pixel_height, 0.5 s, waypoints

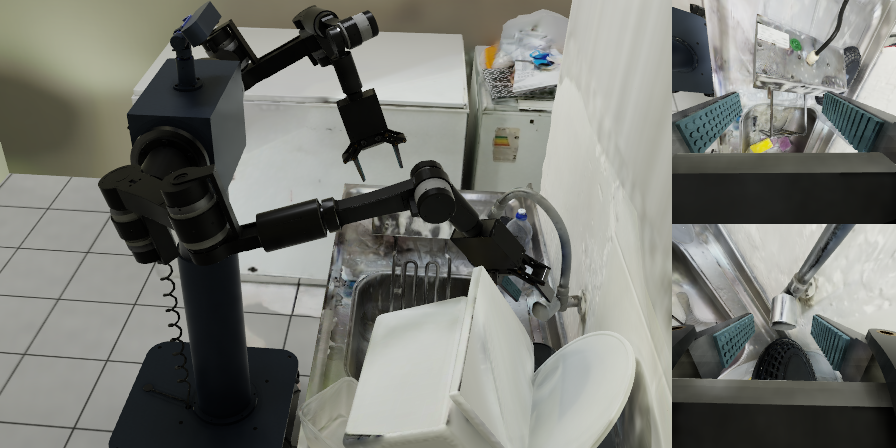R 369 926 1118, 63 78 6, 65 -47 -60, 64. L 112 946 1598, 33 94 -5, 94 -32 11, 84. Camera 1166, 0 56 83, 100 0 0

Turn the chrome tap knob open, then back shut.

R542307208500499500502
